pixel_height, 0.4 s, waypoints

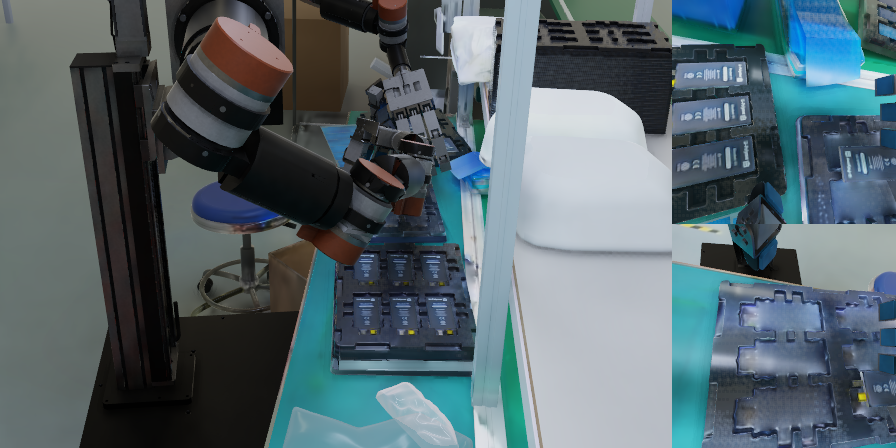R 51 791 1663, -30 92 -23, -46 -36 -82, 137, tips -101 -34 150, -160 -195 131, -132 -216 127, -102 -232 126. L 164 808 1901, 25 94 25, 58 6 -81, 139, tips -106 38 147, -154 200 130, -125 218 128, -91 229 130. Base. Camera 872, 0 47 88, 100 0 0

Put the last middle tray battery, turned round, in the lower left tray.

R341191081500500500502t500500500i500500500m500500500r500500500 L389153063500500500503t500500500i500500500m500500500r500500500 B500500500
